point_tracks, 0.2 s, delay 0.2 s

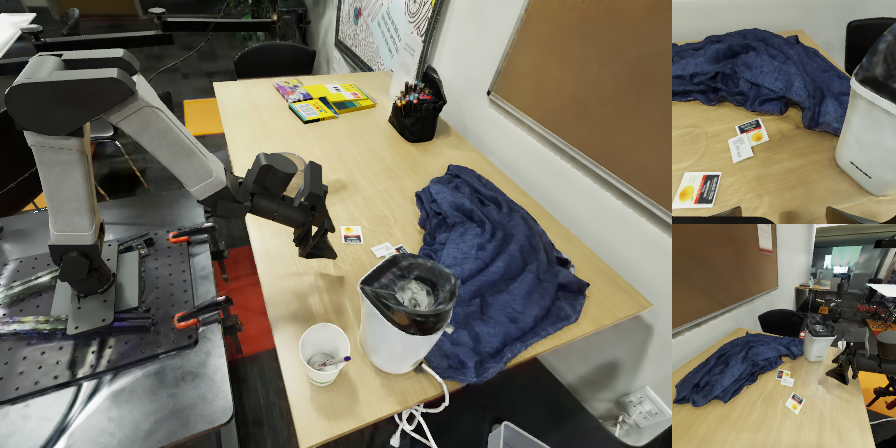R -11 40 703, 87 32 39, 5 71 -70, 73. Camera 662, 7 -70 -72
0: (278.8, 225.2, 0.657)
1: (329.8, 227.2, 0.736)
2: (331.7, 259.5, 0.671)

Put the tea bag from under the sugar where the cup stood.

0: (301.0, 227.6, 0.688)
1: (341.3, 227.6, 0.783)
2: (350.3, 257.8, 0.719)
